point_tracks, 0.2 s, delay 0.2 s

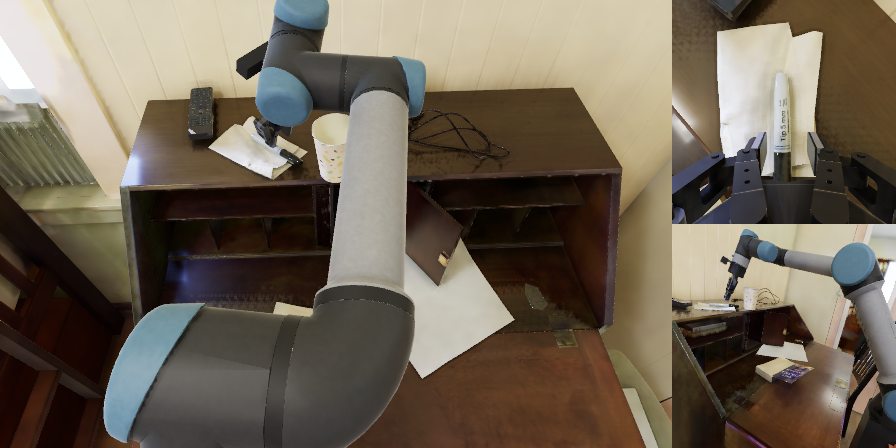R -112 -178 849, -23 43 87, 62 -63 47, 37. Camera 877, 0 -59 -80
0: (287.1, 91.0, 0.745)
1: (269.3, 141.3, 0.836)
2: (288.9, 126.2, 0.863)

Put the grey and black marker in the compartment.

0: (283.9, 96.9, 0.753)
1: (267.2, 146.5, 0.844)
2: (286.5, 131.2, 0.871)
